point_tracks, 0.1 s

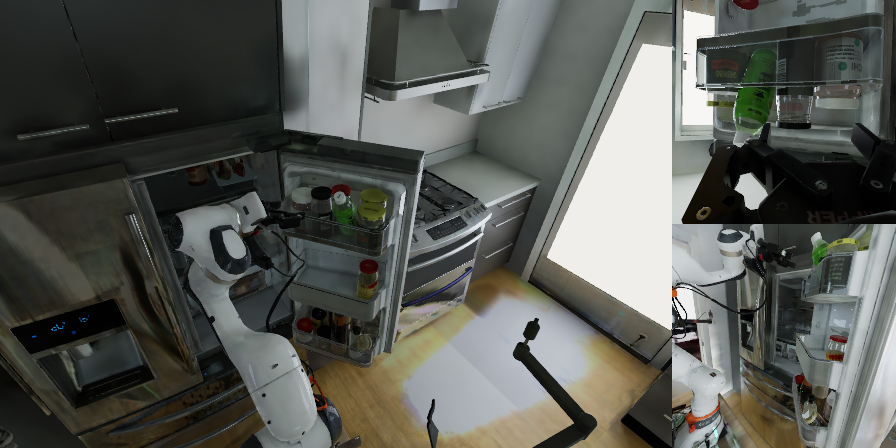R -121 -40 987, 60 -18 78, -78 -35 52, 88. Camera 1295, 0 -82 -58
0: (259.0, 216.6, 0.893)
1: (306.8, 216.1, 0.959)
2: (278.5, 203.3, 1.015)

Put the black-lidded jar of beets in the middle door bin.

0: (259.4, 213.7, 0.890)
1: (307.7, 213.7, 0.954)
2: (279.9, 199.7, 1.011)
